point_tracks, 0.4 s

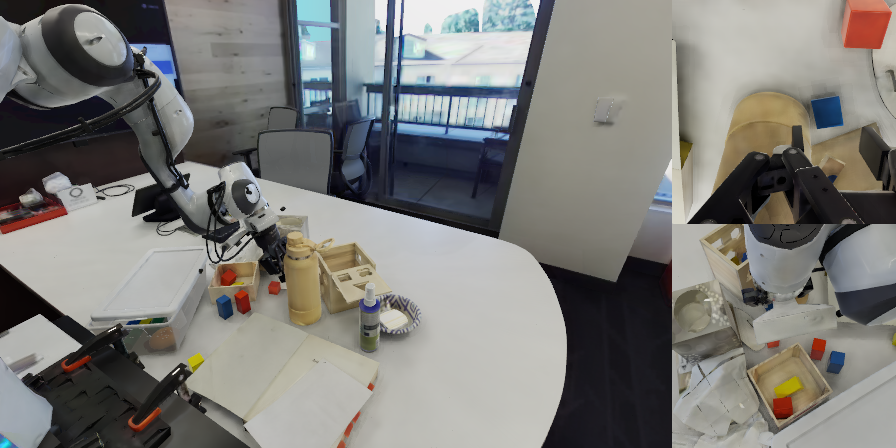R -145 147 968, 37 87 32, 23 -42 88, 48. Camera 658, -2 -89 -45
0: (268.7, 239.2, 0.929)
1: (282.2, 280.8, 0.938)
2: (290.6, 268.0, 0.997)

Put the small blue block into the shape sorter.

0: (272.2, 245.1, 0.946)
1: (286.5, 285.5, 0.956)
2: (294.4, 272.3, 1.015)
